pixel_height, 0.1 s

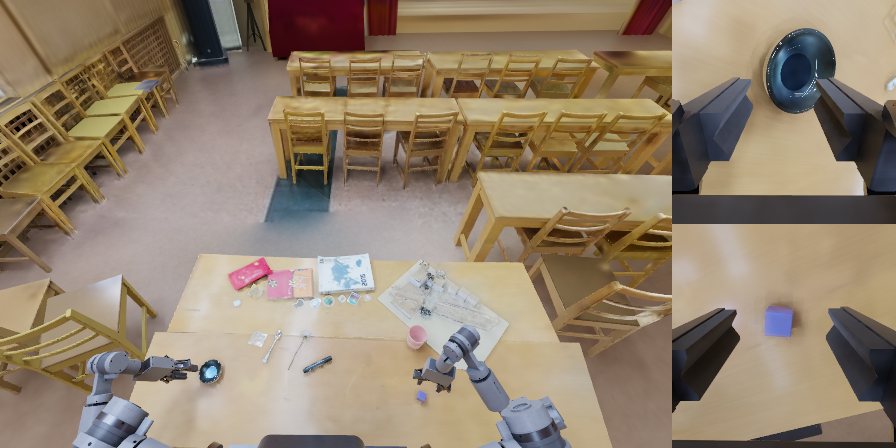R 330 1268 335, 0 100 0, 93 0 -36, 58. L -599 1270 386, 41 89 20, 82 -45 36, 43. Camera 1370, -1 73 68, 100 2 0

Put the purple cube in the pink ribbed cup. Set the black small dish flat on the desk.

R424393077499506500498 L188378076502492492493
